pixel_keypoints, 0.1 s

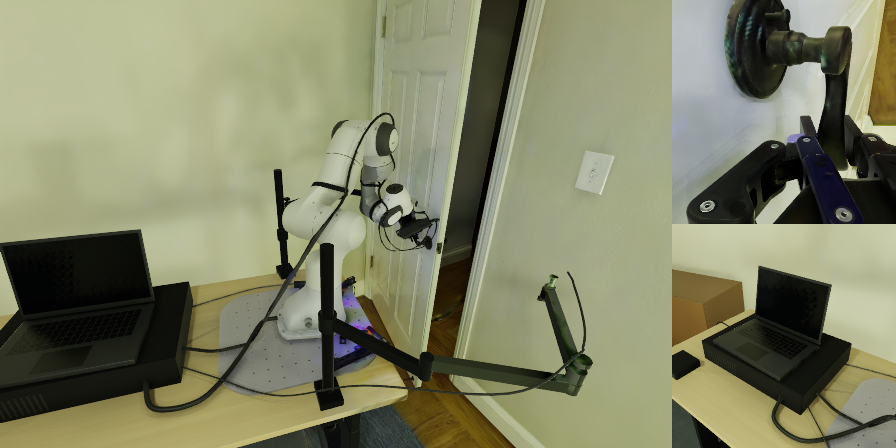R 367 64 1557, 39 60 70, -89 44 12, 21. Camera 740, 0 -90 -43

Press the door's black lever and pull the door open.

R566495498574517499571519498
